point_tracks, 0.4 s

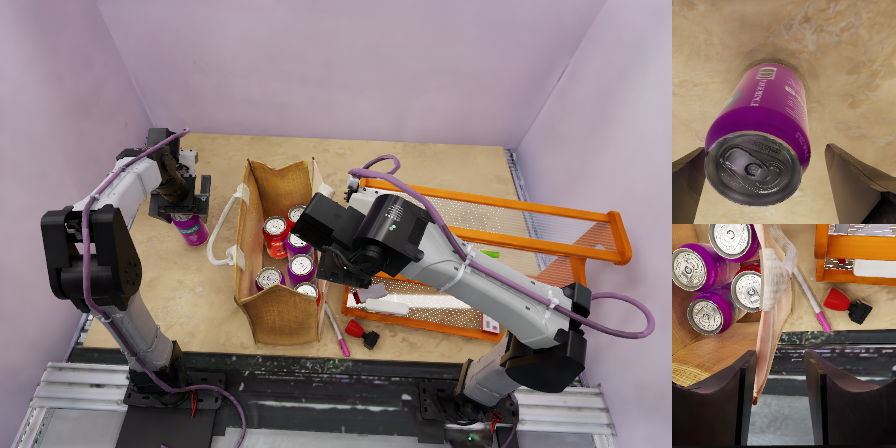R 4 85 653, -12 7 99, 97 22 10, 33. L -370 -17 914, -9 26 96, 100 0 9, 81. Camera 860, 2 -55 -83
0: (348.8, 276.7, 0.534)
1: (324.0, 268.8, 0.651)
2: (352.9, 275.1, 0.656)
10: (170.5, 201.7, 0.798)
11: (208.1, 217.0, 0.918)
12: (166.2, 217.0, 0.909)

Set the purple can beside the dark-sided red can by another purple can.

0: (405.3, 296.4, 0.510)
1: (349.3, 286.4, 0.609)
2: (383.0, 278.9, 0.633)
10: (156.8, 185.0, 0.724)
11: (200.6, 205.9, 0.842)
12: (154.5, 206.7, 0.834)
